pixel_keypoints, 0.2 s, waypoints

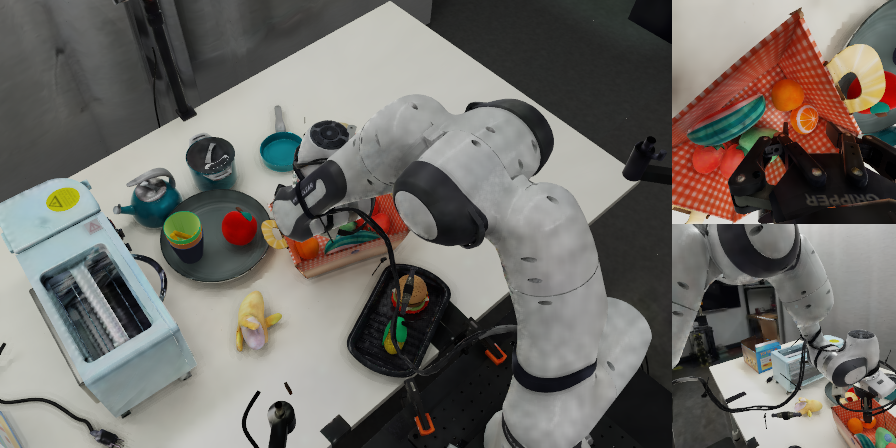R -74 -10 1404, -18 42 89, -95 -32 -4, 61. Camera 1233, 0 -56 -83

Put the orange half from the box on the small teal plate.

R469467531480513529443492530
